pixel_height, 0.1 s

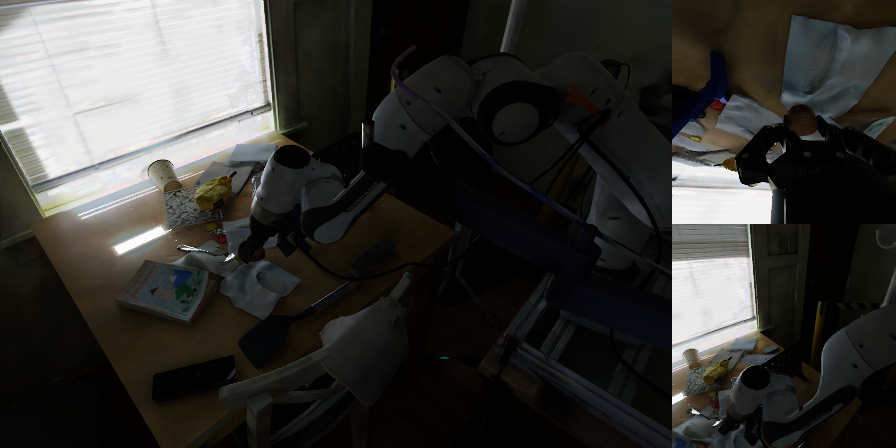R -207 721 763, -36 92 17, -45 -1 -89, 53. Camera 784, 0 63 77, 100 -1 0

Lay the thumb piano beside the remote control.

R253263069502487500459
